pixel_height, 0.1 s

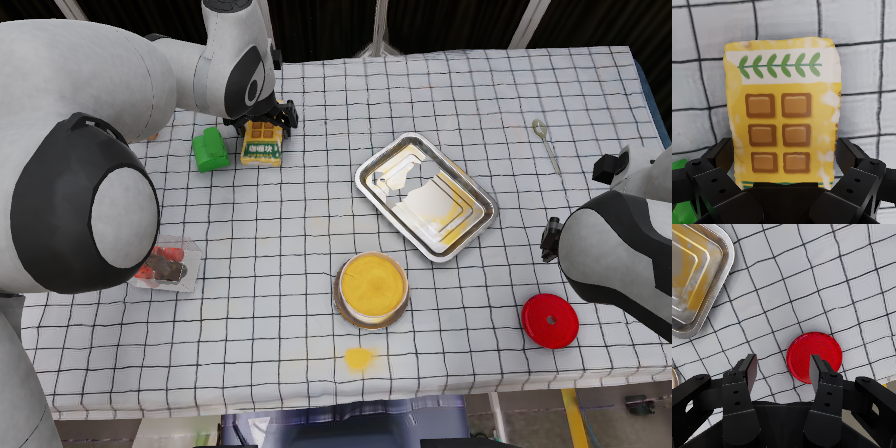R 346 615 193, -1 100 1, 94 1 -33, 46. L -151 765 517, 0 100 0, 100 0 -5, 85. Camera 779, 0 93 38, 100 0 0

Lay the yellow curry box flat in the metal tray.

R569258161499500499501 L264133016500500500500
